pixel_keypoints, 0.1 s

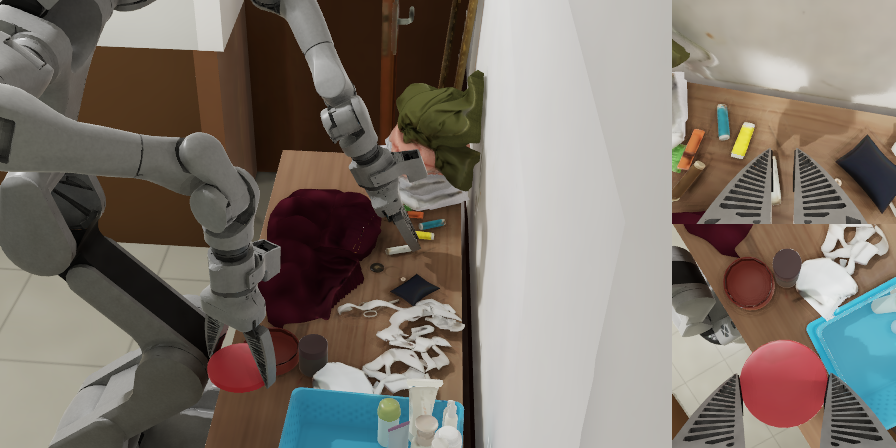R -155 231 1563, 0 80 60, 81 34 -47, 109. L 164 34 2020, 42 71 56, 9 59 -81, 27. Camera 1261, 0 -81 -59

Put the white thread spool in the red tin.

R401628500383691496431729504 L547451498570524496567502499
